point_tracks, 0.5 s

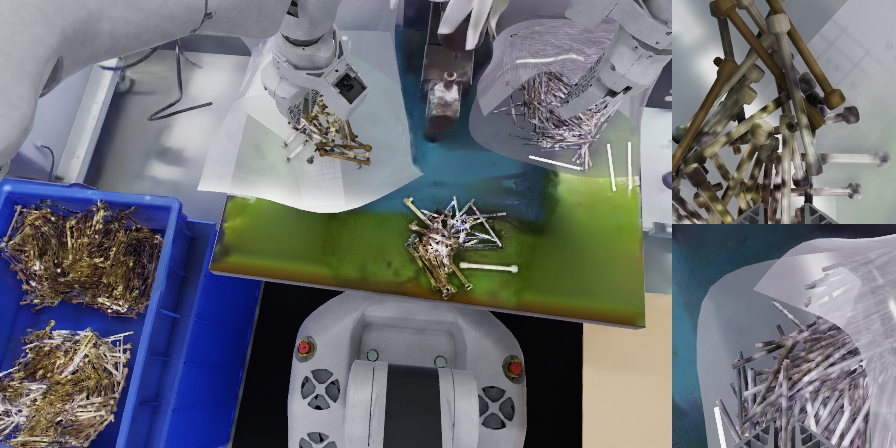R 338 -172 717, -10 26 96, 51 -81 28, 7. L -56 -177 784, -8 18 98, -66 72 -19, 18. Camera 734, -9 -31 -95
0: (622.4, 56.7, 0.602)
1: (564.7, 112.5, 0.713)
2: (571.8, 98.4, 0.721)
10: (302.0, 76.6, 0.667)
11: (292.8, 120.7, 0.780)
12: (308.9, 104.5, 0.788)

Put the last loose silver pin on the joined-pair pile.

0: (618.4, 60.3, 0.609)
1: (561.7, 114.7, 0.721)
2: (568.7, 101.0, 0.728)
10: (301.5, 79.8, 0.675)
11: (292.0, 123.1, 0.789)
12: (308.4, 106.7, 0.796)
